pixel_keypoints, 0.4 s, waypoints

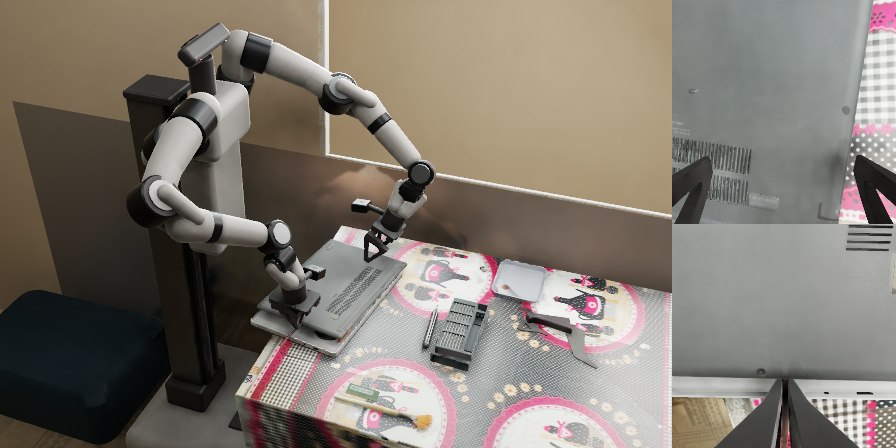R -89 231 1790, 4 78 63, 88 27 -40, 4. L 99 70 2003, -42 75 50, 38 -36 85, 90. Camera 1245, 0 -83 -56

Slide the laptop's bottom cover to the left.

R458592502459647501466651502 L561478495548517496534542501
